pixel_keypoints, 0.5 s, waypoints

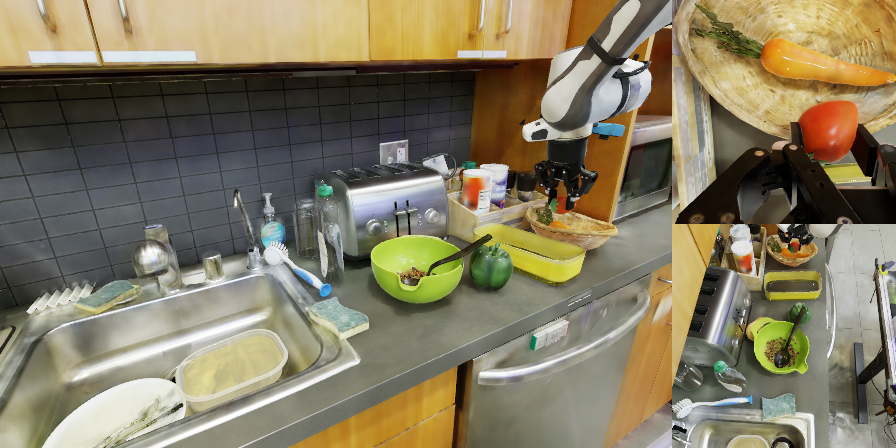R 549 -52 837, 21 86 46, 41 35 -84, 41. Camera 403, -6 -94 -34

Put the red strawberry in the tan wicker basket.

R725426527722490500730494541
